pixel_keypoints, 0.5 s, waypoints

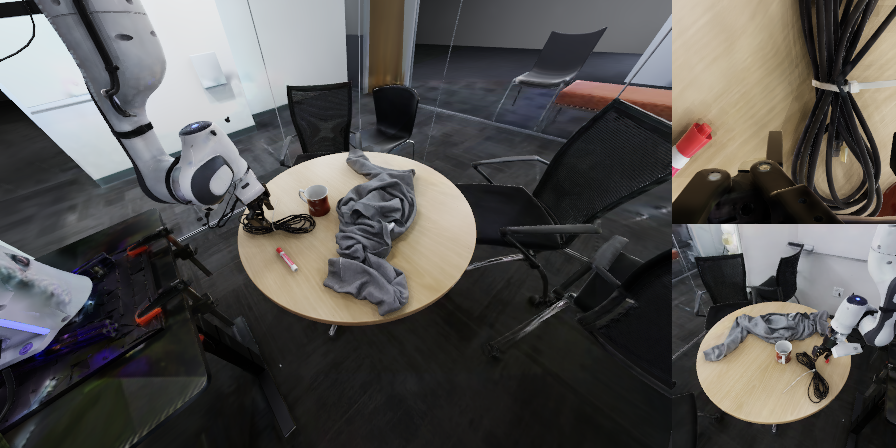R -233 -27 732, 16 51 85, 4 -86 51, 62. Camera 589, -10 -69 -72

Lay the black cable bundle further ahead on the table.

R429476602441519591444487590
